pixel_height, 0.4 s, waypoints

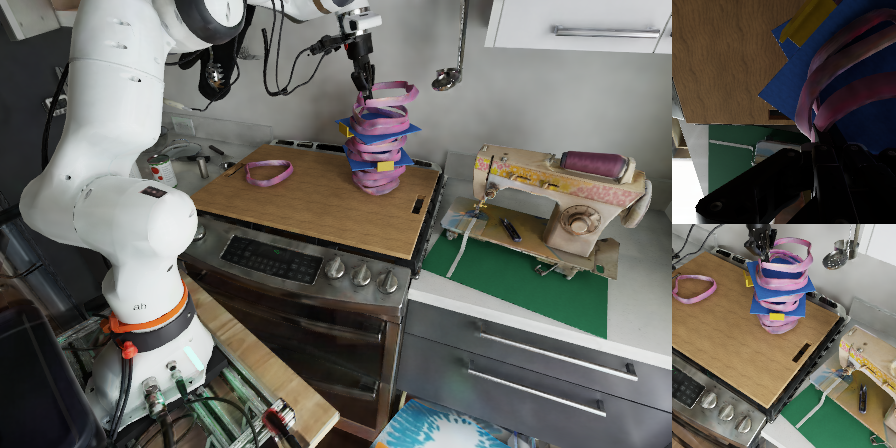R 86 288 988, 21 97 -13, 39 4 92, 4. Camera 646, -1 59 81, 100 2 0

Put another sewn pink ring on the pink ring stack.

R363098362502499507496
